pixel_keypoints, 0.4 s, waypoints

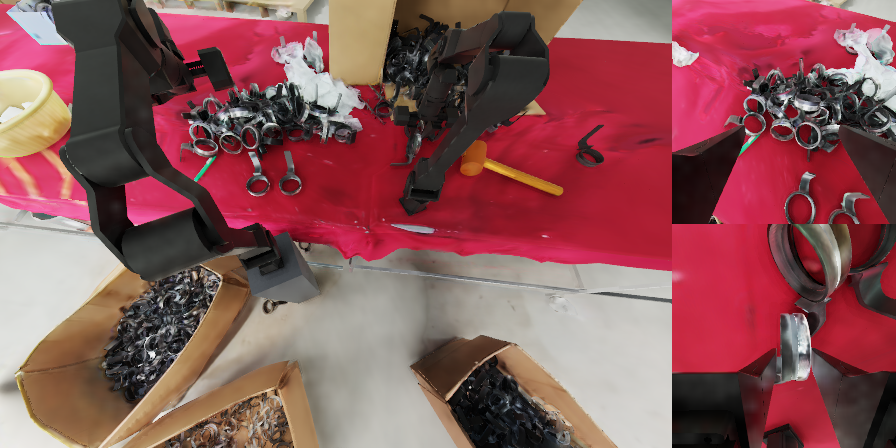R 269 -289 650, 0 42 91, 100 7 -4, 31. L -320 -302 435, -28 -37 89, 93 -34 15, 86. Camera 546, 0 -40 -92

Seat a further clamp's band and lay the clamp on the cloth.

R596318503576371502583371503 L331272500381290500332307500
